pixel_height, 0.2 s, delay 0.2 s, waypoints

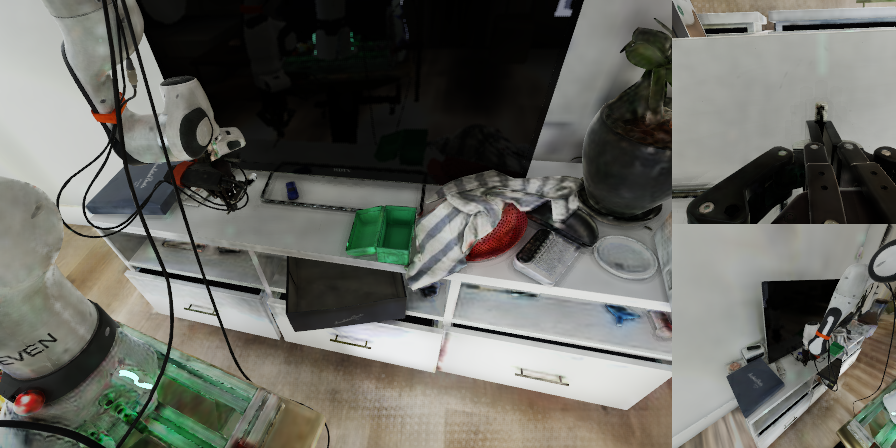R -351 637 711, 0 100 -2, -95 0 31, 7. Camera 702, -8 72 69, 99 11 0

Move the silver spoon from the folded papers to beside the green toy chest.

R247208075499519502493
